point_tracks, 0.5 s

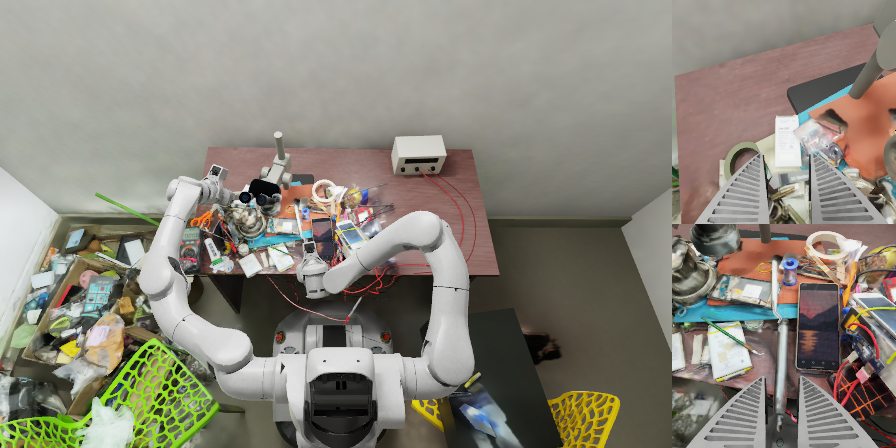R -93 144 1389, -12 -3 99, 98 -15 11, 36. L -392 -115 1501, 17 -5 98, 93 33 -14, 49. Camera 1388, 2 -48 -88
0: (311.9, 269.0, 1.270)
1: (302.3, 265.5, 1.386)
2: (317.7, 263.0, 1.393)
10: (220.2, 193.3, 1.383)
11: (242.6, 197.1, 1.496)
12: (226.5, 191.5, 1.506)

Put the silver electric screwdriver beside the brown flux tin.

0: (309.9, 270.7, 1.277)
1: (301.5, 266.9, 1.394)
2: (316.7, 264.9, 1.399)
10: (220.6, 193.6, 1.383)
11: (243.1, 197.4, 1.496)
12: (227.1, 191.9, 1.507)
